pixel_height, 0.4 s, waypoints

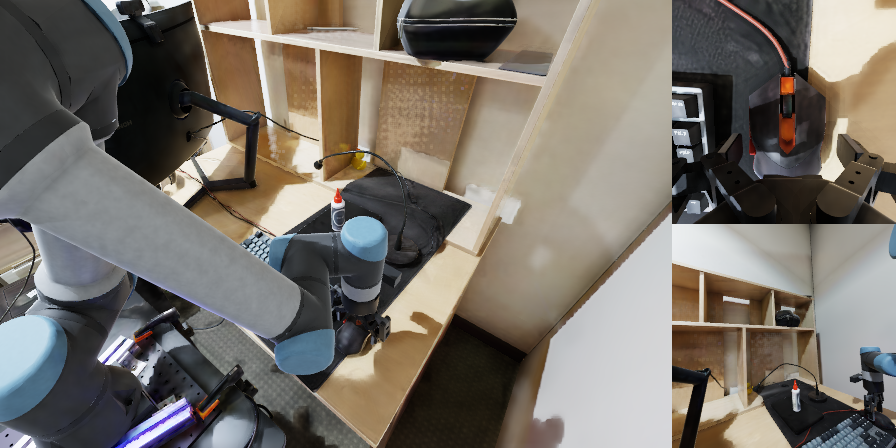R 48 615 349, 0 100 0, 77 0 -63, 84. Camera 646, 0 66 76, 100 0 0

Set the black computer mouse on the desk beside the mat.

R357327032500500500439
